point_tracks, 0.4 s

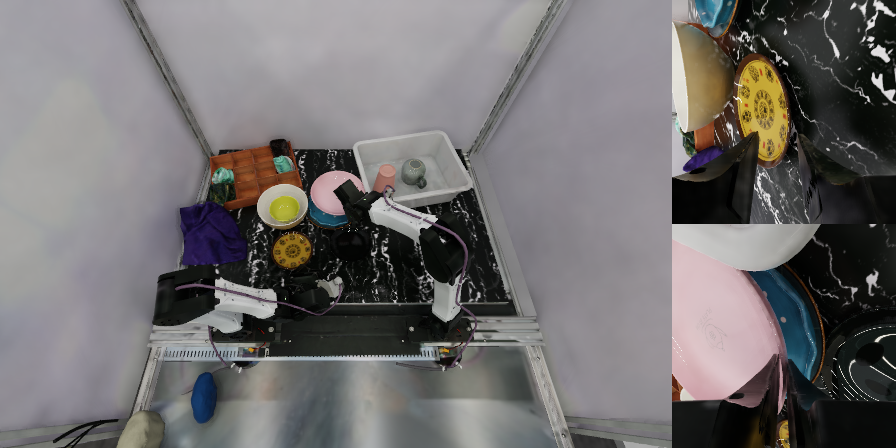R 55 -44 1033, 10 -12 99, 39 92 7, 4. L -103 157 968, 21 -49 84, 31 85 42, 29. Camera 971, 0 -51 -86
0: (349.4, 214.4, 0.915)
1: (350.1, 208.4, 1.033)
2: (352.7, 214.6, 1.034)
10: (292.8, 296.7, 0.866)
11: (307.6, 277.1, 0.978)
12: (302.3, 265.5, 0.957)

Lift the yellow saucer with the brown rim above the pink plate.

0: (349.4, 214.4, 0.915)
1: (350.3, 208.9, 1.033)
2: (352.5, 214.1, 1.034)
10: (298.1, 293.1, 0.887)
11: (308.7, 274.6, 1.002)
12: (303.6, 263.1, 0.980)
